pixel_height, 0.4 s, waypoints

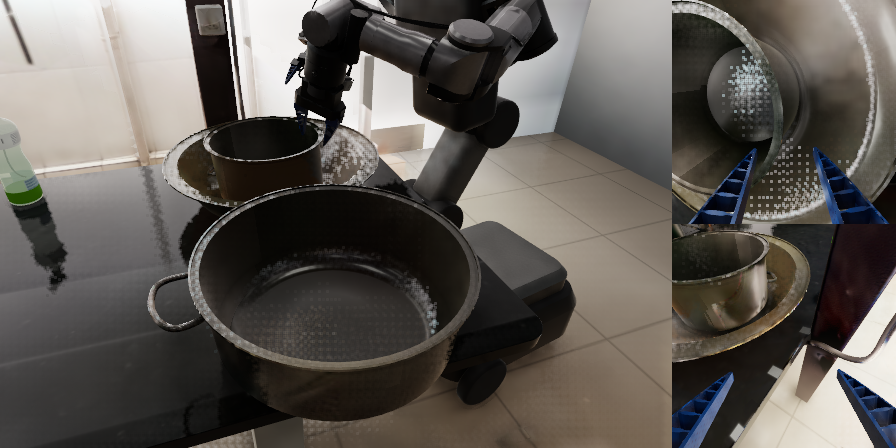R -118 417 1489, -51 59 -63, -79 -2 62, 101. L -48 402 1006, -15 95 28, 86 27 -44, 56. Camera 613, 0 54 84, 100 -1 0

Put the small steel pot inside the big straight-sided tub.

L311137205496507499500
